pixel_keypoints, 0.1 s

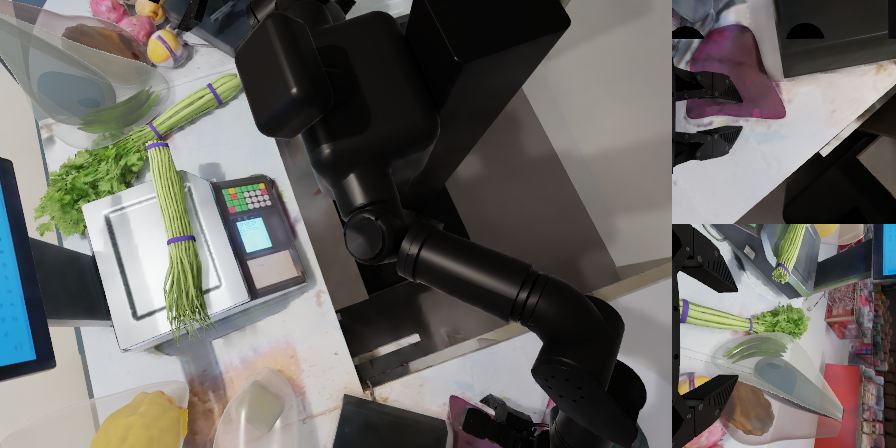R -403 -474 930, -58 69 43, -69 -70 20, 108. L 355 452 948, 0 23 97, 40 -89 22, 35. Camera 1054, 0 -23 -97

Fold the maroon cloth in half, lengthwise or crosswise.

L667799505649766503643796505
